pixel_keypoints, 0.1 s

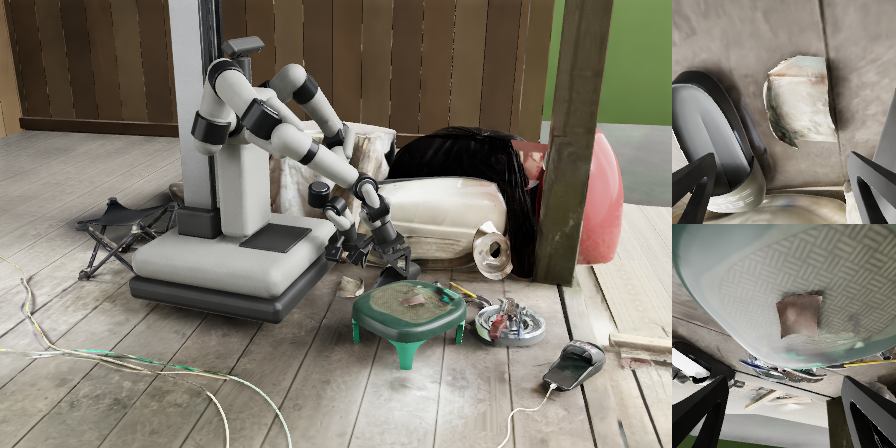R 161 109 1673, 41 83 39, -30 -28 91, 71. L 45 115 1999, 12 84 53, -88 -15 44, 84. Camera 912, 0 -94 -34

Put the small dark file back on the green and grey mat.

done
